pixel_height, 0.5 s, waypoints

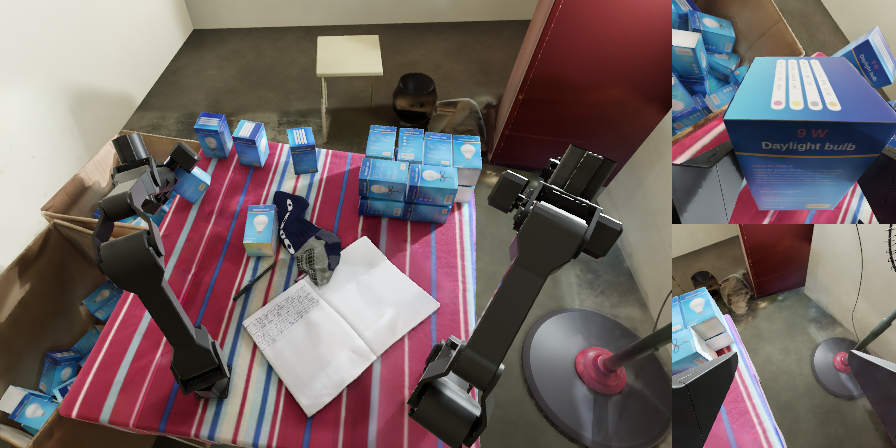R 357 564 415, 46 64 62, 80 1 -60, 86. L -417 760 676, 2 69 72, 68 -53 50, 65. Camera 857, -2 82 57, 100 3 0

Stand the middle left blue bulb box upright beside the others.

R551208293 L193155101531539558498
